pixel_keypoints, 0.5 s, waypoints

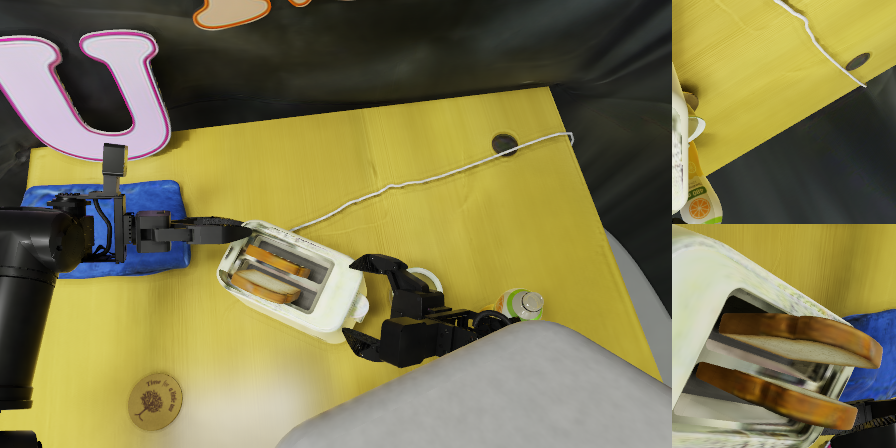R 12 113 716, -70 -11 71, 11 -99 -5, 92. L -148 8 749, 95 -2 33, 33 13 -94, 63. Camera 880, 0 -37 -93

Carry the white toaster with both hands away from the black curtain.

R568641516504663514511562515 L337515515417518515411507508
